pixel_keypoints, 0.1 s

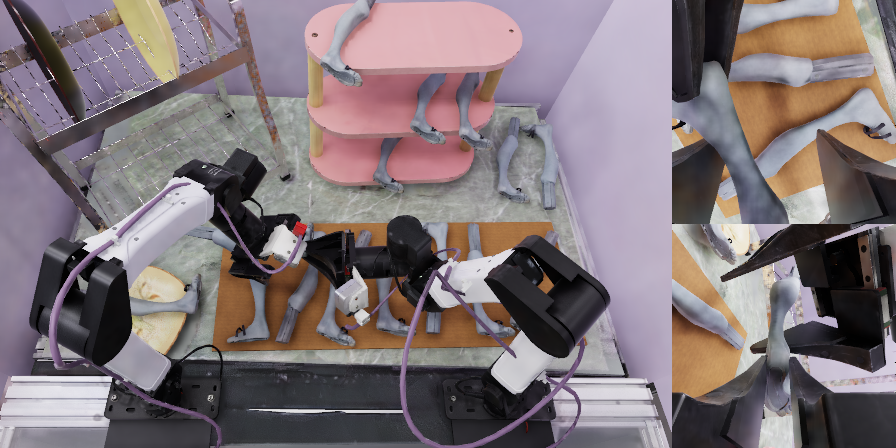R -54 52 886, -100 7 4, -7 -75 -66, 18. L -115 74 910, 56 58 59, -39 81 -43, 73. Camera 944, 3 -52 -86

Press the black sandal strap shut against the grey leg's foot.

R534538498470555488468543502 L396499502432580509452519499
